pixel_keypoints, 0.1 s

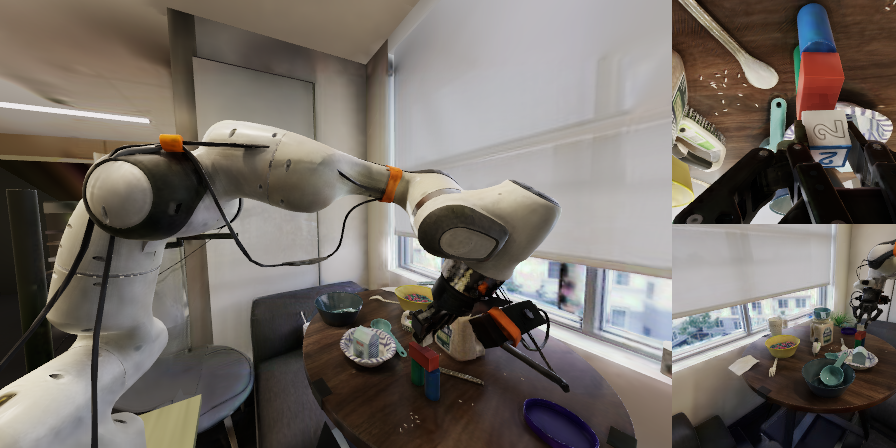R 194 242 465, -21 83 51, -89 5 -45, 31. Camera 403, -2 -100 -7

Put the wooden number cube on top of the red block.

R614613501591664486583668516
